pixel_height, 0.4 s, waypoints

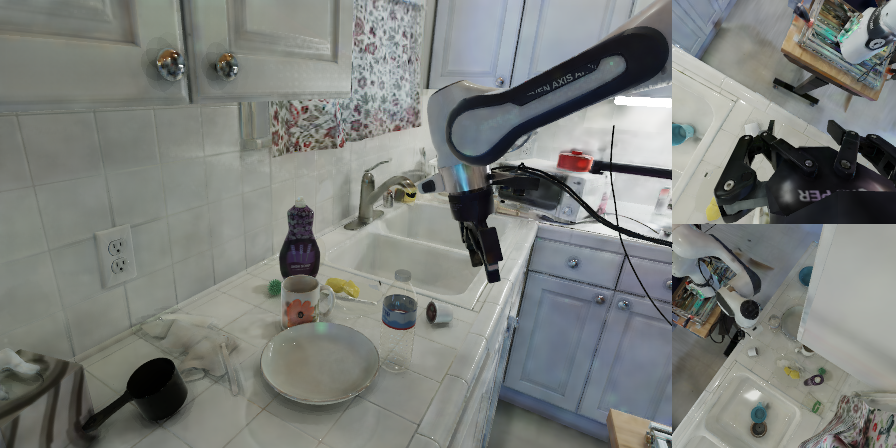R 291 333 666, 28 95 -14, -3 -14 -99, 88. Camera 509, 1 34 94, 100 -3 0

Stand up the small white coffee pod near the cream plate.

R434279109497474494500
